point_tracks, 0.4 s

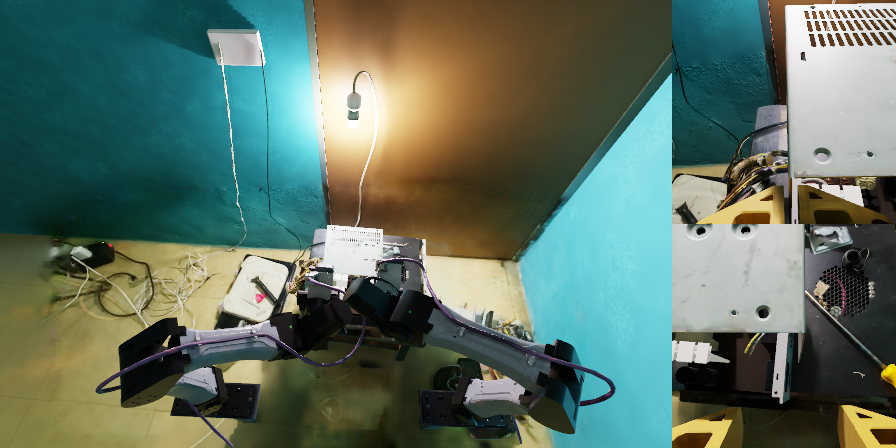R 106 169 850, -1 -10 99, 100 7 2, 37. L -35 134 883, 7 -61 79, 100 8 -3, 1. Camera 999, 1 -55 -83
0: (387.3, 311.2, 0.731)
1: (367.9, 293.0, 0.850)
2: (391.3, 294.6, 0.851)
10: (316.9, 316.3, 0.789)
11: (326.5, 277.7, 0.883)
12: (318.1, 277.0, 0.884)

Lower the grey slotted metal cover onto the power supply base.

0: (385.6, 304.2, 0.752)
1: (369.6, 284.6, 0.872)
2: (393.0, 286.2, 0.870)
10: (316.9, 316.3, 0.789)
11: (326.2, 277.7, 0.883)
12: (318.3, 277.0, 0.884)
